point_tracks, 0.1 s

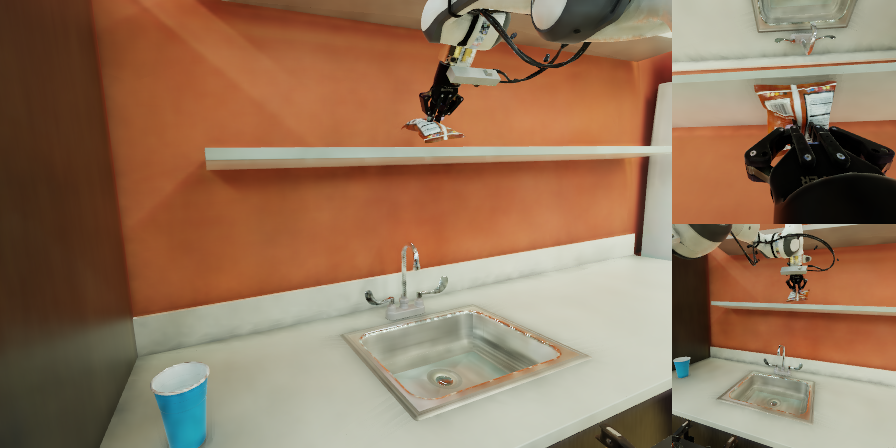R 281 -291 955, -14 75 64, -94 9 -32, 17. Camera 434, -5 -99 -13
0: (447.1, 81.8, 0.878)
1: (437.6, 124.2, 0.961)
2: (426.8, 124.2, 0.949)

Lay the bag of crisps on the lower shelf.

0: (443.3, 93.1, 0.910)
1: (434.7, 132.9, 0.994)
2: (424.6, 133.2, 0.983)
